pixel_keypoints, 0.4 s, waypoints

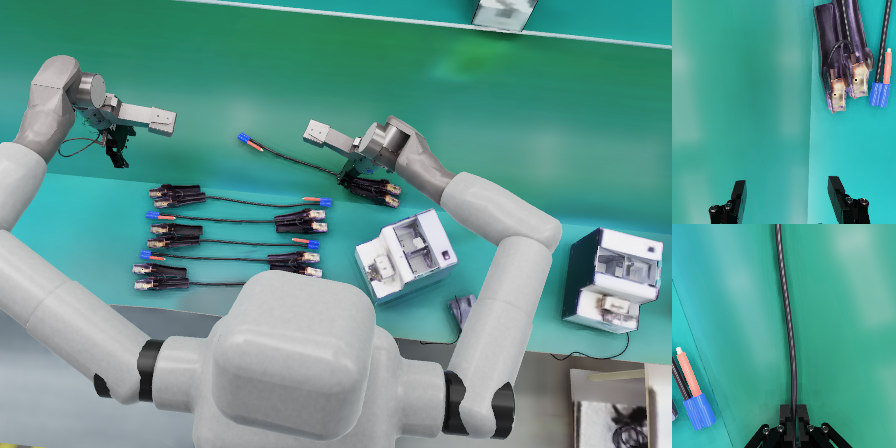R 14 -114 1302, -32 15 94, 43 -86 28, 5. L -458 -167 1210, -2 30 95, -9 95 -30, 69. Camera 1217, 1 -31 -95

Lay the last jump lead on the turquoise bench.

R525409498505434498508424497 L272347500288417499297358501
